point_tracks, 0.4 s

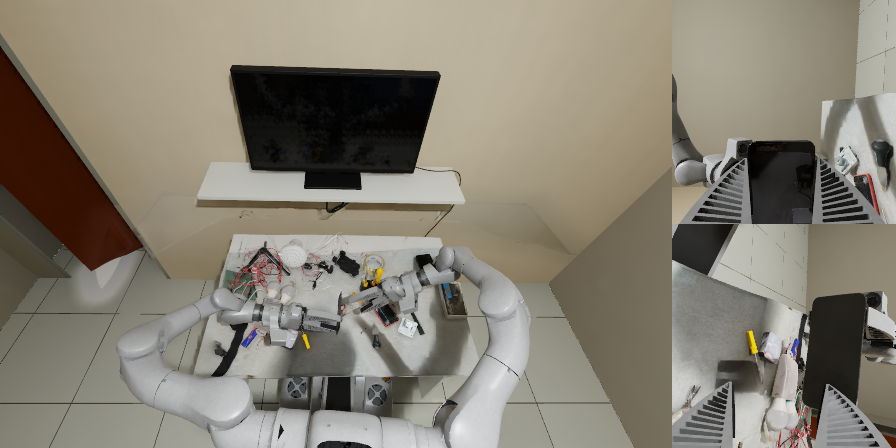R 81 293 1121, -86 43 27, -49 -56 -67, 81. L -6 335 1040, 98 16 7, -16 69 71, 61. Camera 1247, 3 -66 -75
0: (388.4, 292.6, 1.088)
1: (364.4, 310.1, 1.154)
2: (352.0, 299.3, 1.087)
10: (298.9, 318.6, 1.031)
11: (332.5, 328.9, 1.069)
12: (336.3, 317.7, 1.011)

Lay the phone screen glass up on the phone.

0: (384.0, 299.7, 1.064)
1: (353.7, 314.6, 1.113)
2: (346.7, 299.0, 1.047)
10: (296.3, 325.0, 1.018)
11: (333.2, 329.5, 1.039)
12: (332.1, 317.4, 0.993)
